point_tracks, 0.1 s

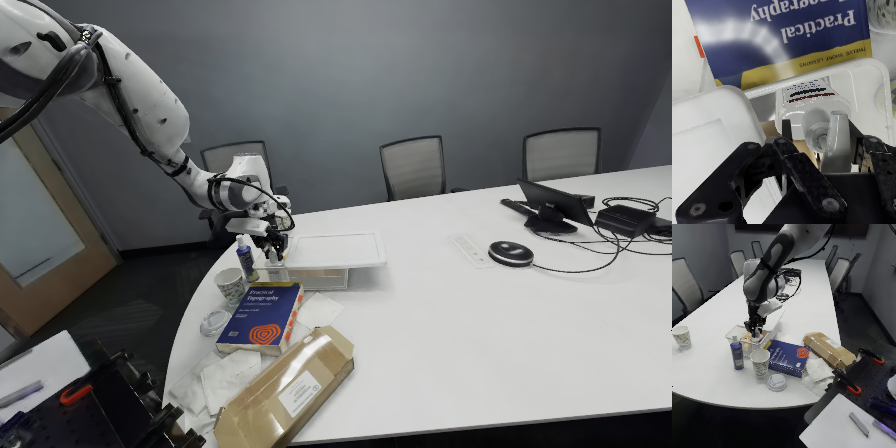R -211 111 838, 10 88 46, -92 -9 37, 46. Camera 587, -10 -88 -46
0: (266.0, 225.7, 0.783)
1: (282.3, 258.0, 0.826)
2: (266.2, 255.3, 0.850)

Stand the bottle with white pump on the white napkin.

0: (265.6, 226.2, 0.781)
1: (277.0, 257.7, 0.832)
2: (270.6, 256.6, 0.841)
